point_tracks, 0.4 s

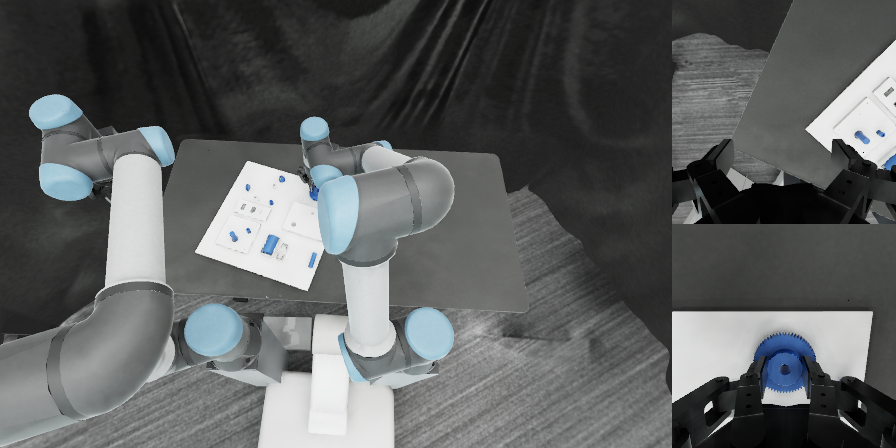R -60 -120 1206, -1 47 88, 95 29 -15, 31. L -528 -76 918, -1 46 89, 91 -35 20, 85. Camera 1056, 1 -46 -89
0: (316.8, 167.0, 1.100)
1: (311.2, 186.6, 1.210)
2: (325.3, 190.7, 1.203)
10: (104.7, 166.3, 0.811)
11: (151.7, 187.7, 0.928)
12: (109.8, 201.5, 0.907)

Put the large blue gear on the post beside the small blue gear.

0: (295.6, 154.1, 1.062)
1: (296.1, 176.6, 1.169)
2: (301.8, 178.3, 1.167)
10: (104.6, 166.3, 0.811)
11: (151.6, 187.7, 0.928)
12: (109.7, 201.5, 0.907)
